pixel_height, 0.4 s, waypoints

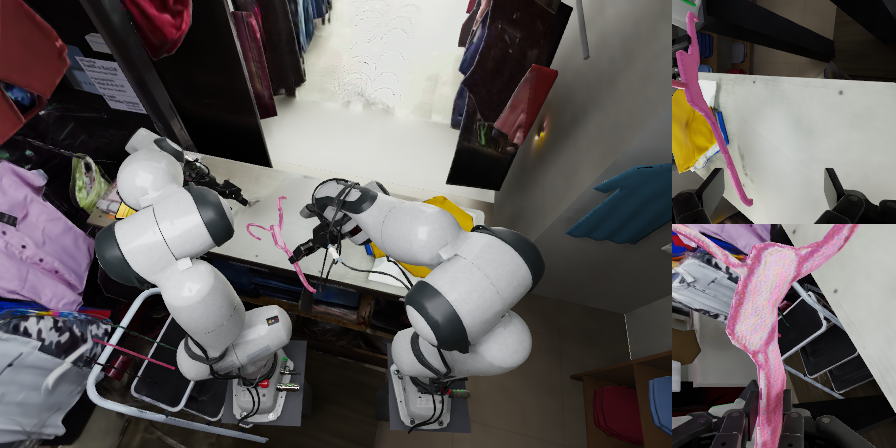R -135 1003 455, -71 66 -24, 46 70 55, 24. L -323 982 625, 63 76 -15, -76 65 11, 85. Camera 1184, -1 87 50, 100 1 0

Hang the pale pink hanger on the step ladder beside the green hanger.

R295259181500500500476 L262207221473474498499
